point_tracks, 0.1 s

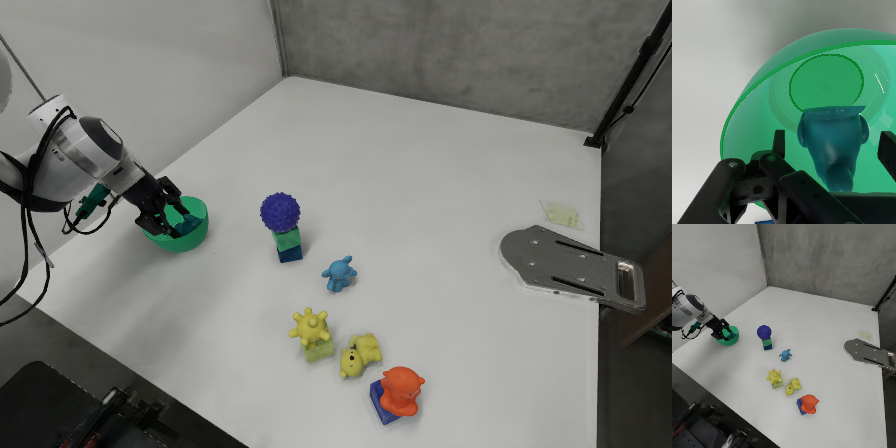R -377 1 844, 39 61 69, 1 -75 66, 70. Camera 661, -5 -68 -73
0: (142.8, 190.8, 0.762)
1: (175.0, 238.6, 0.814)
2: (186.4, 210.9, 0.874)

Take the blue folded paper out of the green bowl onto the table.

0: (147.0, 194.3, 0.770)
1: (178.6, 241.5, 0.823)
2: (189.7, 213.8, 0.882)
